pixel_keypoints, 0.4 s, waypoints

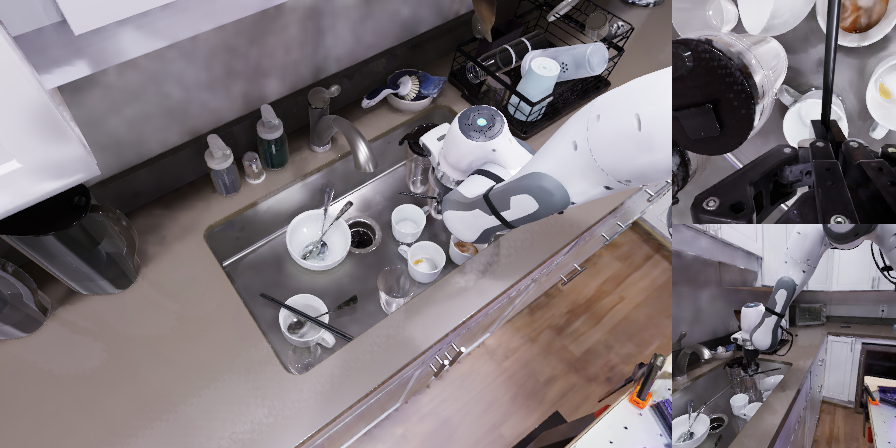R 239 -57 1013, 5 29 96, -22 94 -27, 6. Camera 841, 0 -53 -85

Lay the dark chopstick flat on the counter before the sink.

R625422447614451452612462453
